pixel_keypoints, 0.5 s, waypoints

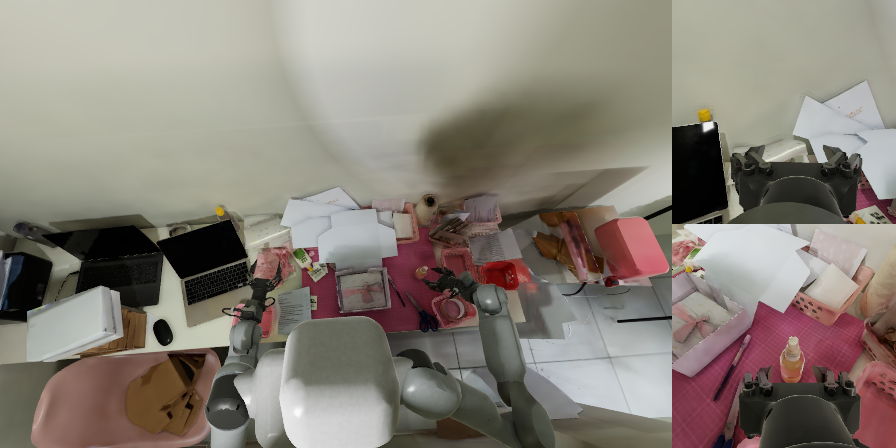R 380 209 1283, -42 -10 90, 72 -65 26, 63. L -260 144 1191, 10 -79 60, 99 8 -6, 89. Camera 1364, -1 -38 -92

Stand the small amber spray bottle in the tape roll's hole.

R606584530582579531589566524
